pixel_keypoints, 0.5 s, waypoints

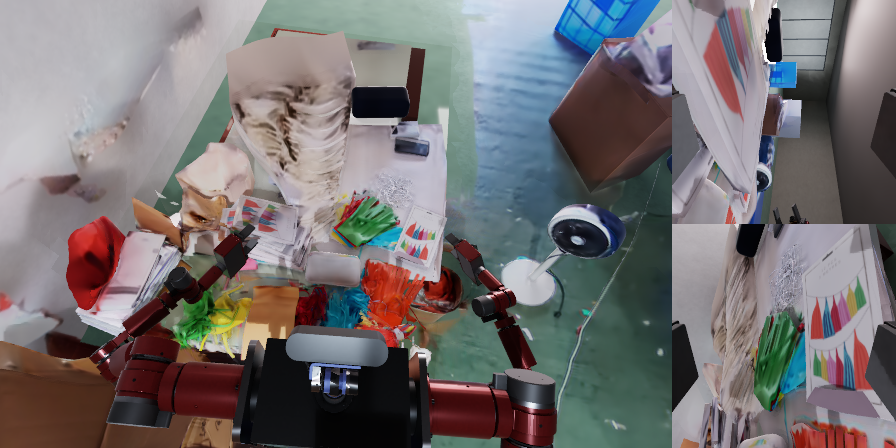R 420 76 1348, -36 -54 76, 42 63 65, 77. L -297 42 1318, 54 -65 52, 6 -59 -80, 78. Camera 1354, 2 -53 -85

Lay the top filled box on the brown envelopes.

R637563500613518497619544503 L406562506427512499432537506
